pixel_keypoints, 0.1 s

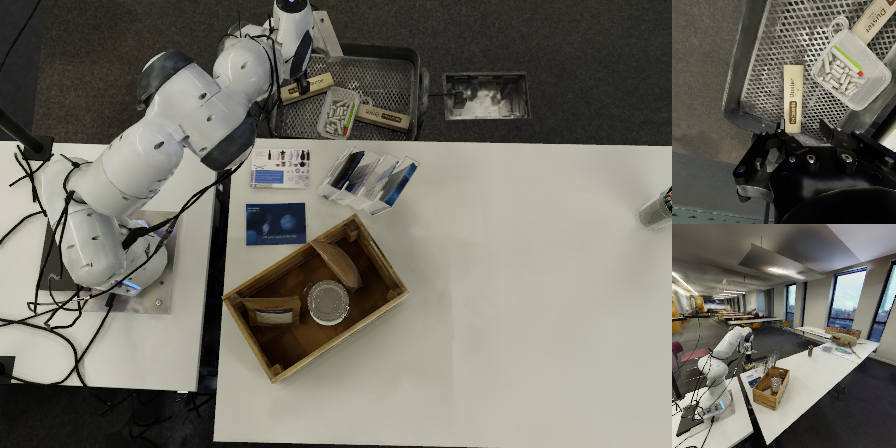R -99 -377 1667, -1 28 96, 33 91 -26, 63. Camera 1517, 0 -26 -97

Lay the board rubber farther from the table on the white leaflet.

R465259527461270526472314526
